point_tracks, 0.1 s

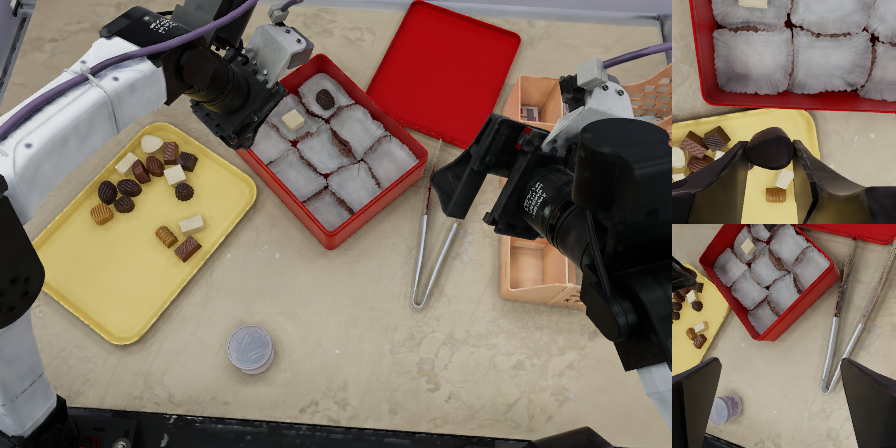R 149 -43 610, -28 -51 81, 90 15 41, 87. L -129 -127 791, 26 7 96, 69 69 -23, 33. Camera 808, 1 -39 -92
0: (544.6, 244.8, 0.512)
1: (436.4, 173.2, 0.588)
2: (517.8, 192.0, 0.632)
10: (197.2, 107.6, 0.676)
11: (253.4, 143.1, 0.785)
12: (228.1, 117.8, 0.797)

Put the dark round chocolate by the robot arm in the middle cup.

0: (544.6, 244.7, 0.512)
1: (436.4, 173.1, 0.588)
2: (517.8, 191.8, 0.632)
10: (232.9, 98.1, 0.681)
11: (278.0, 126.2, 0.794)
12: (266.8, 115.3, 0.799)
